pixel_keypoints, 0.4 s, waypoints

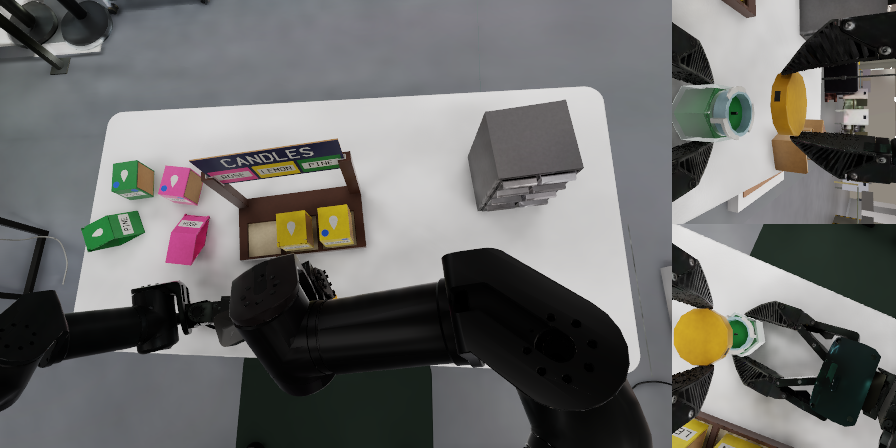R -24 152 760, 15 24 96, -39 -88 28, 52. L -19 180 841, 99 0 14, 3 97 -25, 48. Camera 861, -15 -24 -96

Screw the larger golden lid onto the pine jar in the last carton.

R469620517486637523480613507 L433630500492636507491620494
